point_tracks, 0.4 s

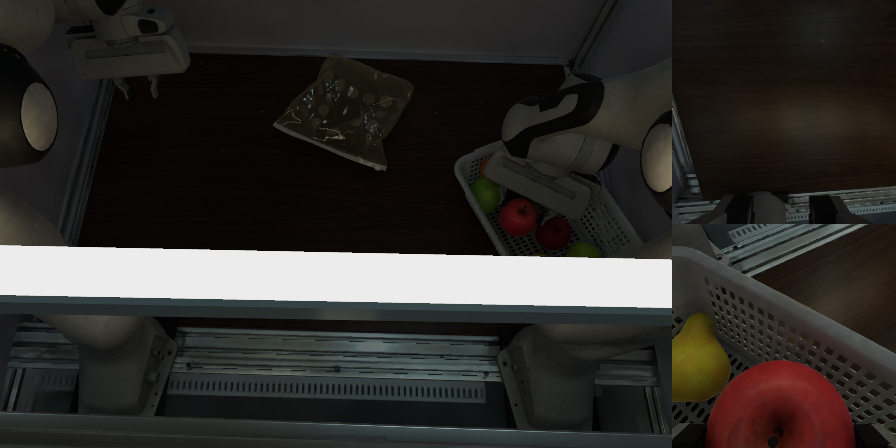R 368 -28 1178, -22 76 61, -85 -46 26, 66. L -357 -241 1095, 9 81 58, 100 -5 -8, 27. Camera 1150, 2 -45 -89
0: (549.9, 159.4, 1.104)
1: (543.5, 219.6, 1.166)
2: (503.0, 199.8, 1.189)
10: (121.3, 26.7, 1.026)
11: (153.5, 91.3, 1.093)
12: (128.6, 93.2, 1.097)

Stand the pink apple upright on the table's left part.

0: (518.5, 134.0, 1.023)
1: (501.6, 199.4, 1.087)
2: (469.2, 171.3, 1.118)
10: (121.4, 26.7, 1.026)
11: (153.7, 91.3, 1.094)
12: (128.6, 93.2, 1.098)
